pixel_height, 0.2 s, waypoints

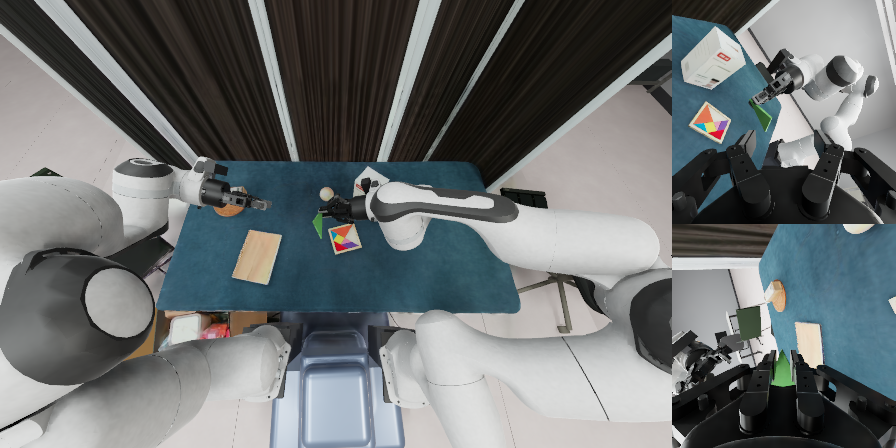R -31 627 318, -87 48 13, 44 86 -24, 17. L -202 537 295, 96 24 -14, 13 -84 -52, 68. Camera 879, 0 92 40, 100 0 0

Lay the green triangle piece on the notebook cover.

R328205283508491520483 L282204344494490489499
